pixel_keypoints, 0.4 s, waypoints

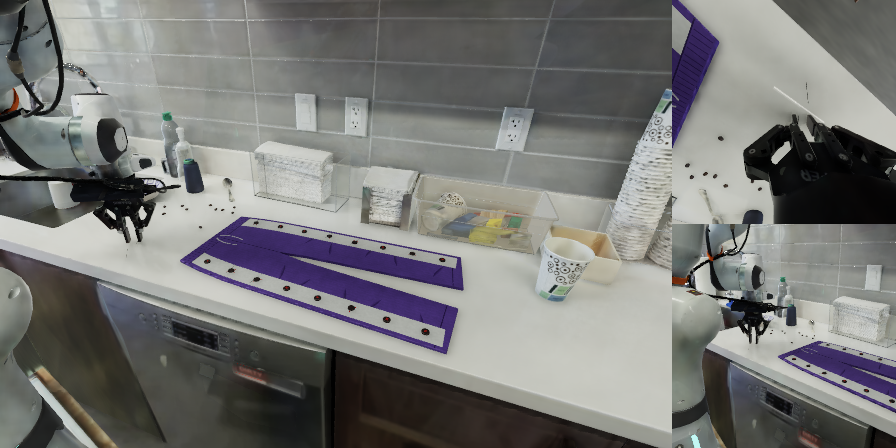R -519 33 878, -3 88 48, -97 9 -22, 24. Camera 481, 1 -87 -49

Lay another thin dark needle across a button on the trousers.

R289456515310518514295520517
